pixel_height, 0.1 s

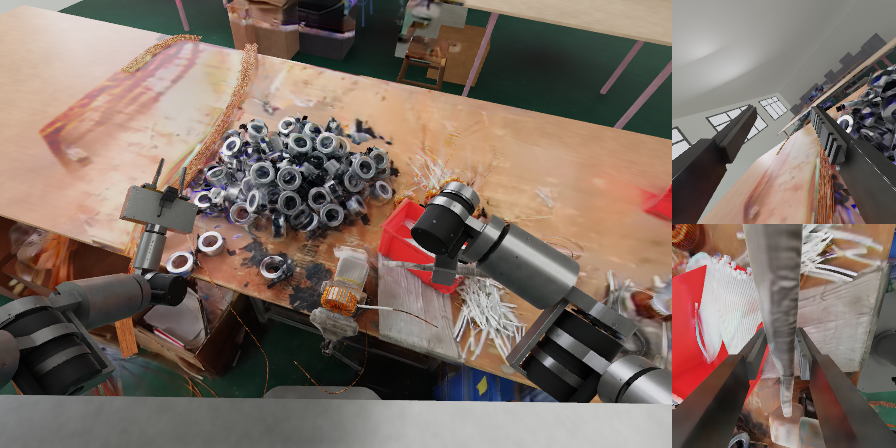R 282 664 383, 23 97 12, -26 18 -95, 22. L -379 558 584, 9 -36 93, 72 66 19, 46. Base. Camera 809, 3 80 60, 100 -4 0

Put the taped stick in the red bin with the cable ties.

R451251173504511490478 L173168251500500500499 B500500500
